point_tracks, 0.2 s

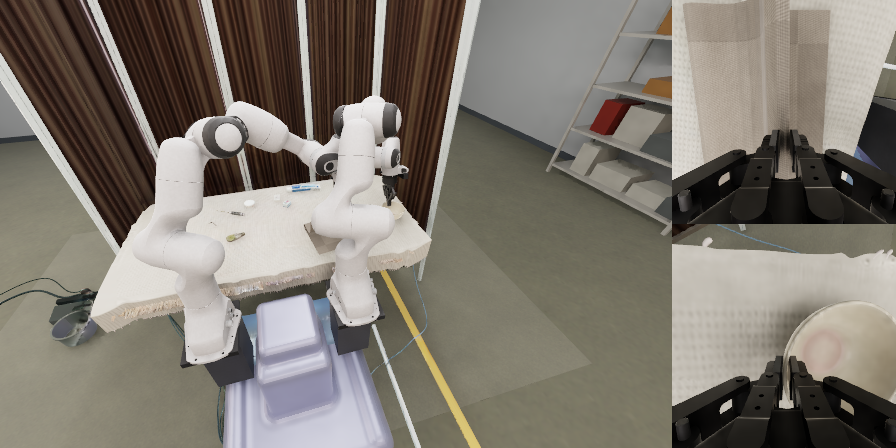R 276 -114 1448, 5 89 46, 25 44 -87, 5. L 29 -65 1230, 2 79 62, 40 56 -73, 10. Camera 874, -1 -78 -62
0: (389.6, 180.2, 1.393)
1: (387.8, 201.3, 1.459)
2: (389.8, 203.1, 1.437)
10: (342.3, 185.9, 1.156)
11: (343.9, 211.2, 1.219)
12: (341.0, 207.7, 1.241)

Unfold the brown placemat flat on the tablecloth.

0: (389.6, 180.2, 1.393)
1: (388.0, 201.5, 1.457)
2: (389.6, 202.9, 1.440)
10: (333.3, 169.2, 1.163)
11: (334.9, 194.7, 1.230)
12: (332.7, 192.7, 1.244)
